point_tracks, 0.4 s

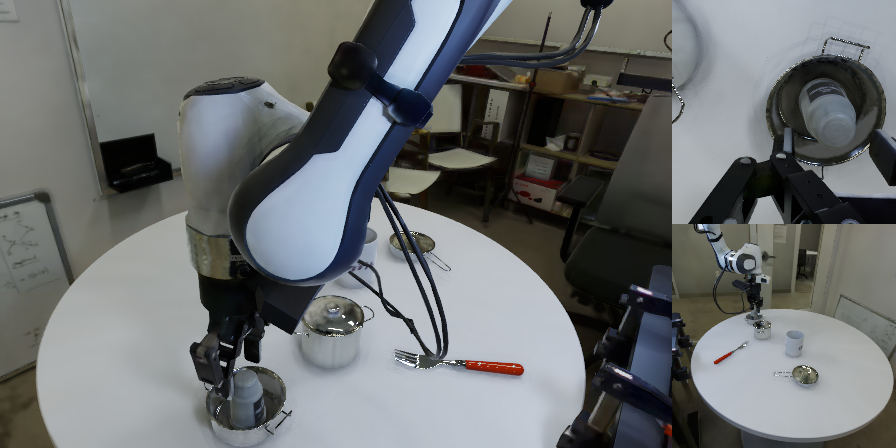R -118 182 532, -6 88 46, -36 42 -84, 59. Camera 488, 5 -89 -46
0: (234.7, 293.4, 0.476)
1: (255.9, 351.6, 0.565)
2: (221.0, 396.8, 0.499)

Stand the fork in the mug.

0: (322.1, 233.9, 0.465)
1: (325.9, 306.5, 0.546)
2: (309.1, 337.7, 0.495)
